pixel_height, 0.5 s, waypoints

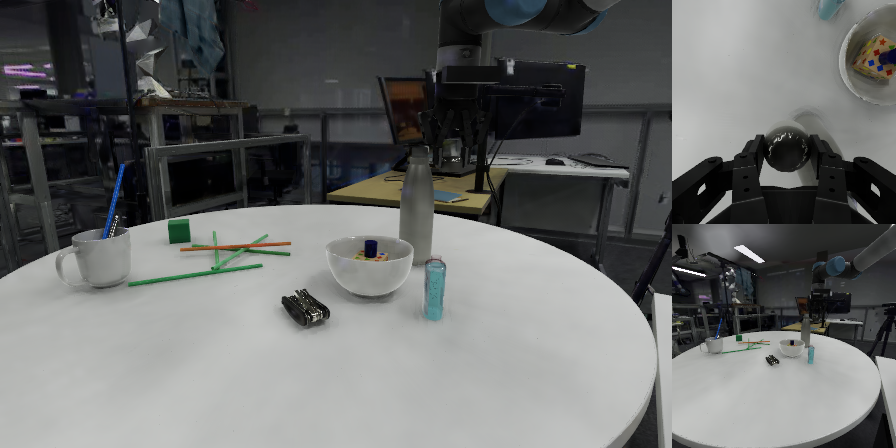R 219 77 784, 0 100 -1, -100 0 -6, 39. Camera 304, 0 25 97, 100 0 0

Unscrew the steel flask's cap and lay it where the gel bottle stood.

R510261064500500500461
